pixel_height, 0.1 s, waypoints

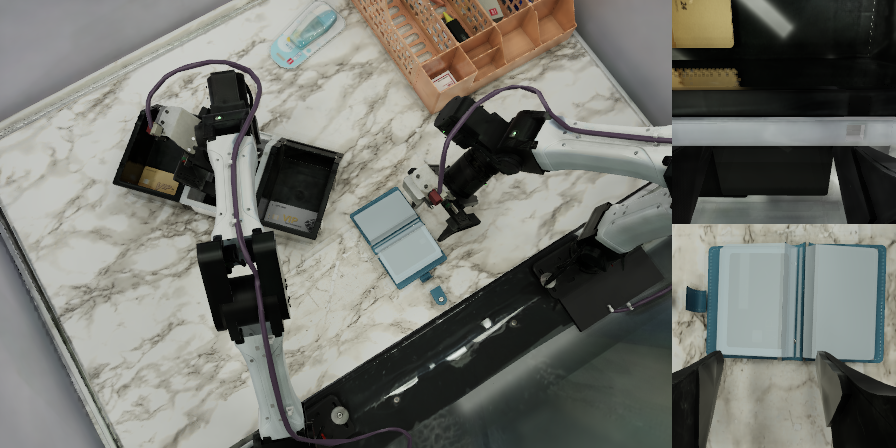R 162 1000 272, -61 62 -49, -56 10 82, 69. L -203 1032 373, -48 87 12, 28 3 96, 85. Camera 1062, 0 97 25, 100 0 0

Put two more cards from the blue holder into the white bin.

R430221056509501501501 L222170030500499499494
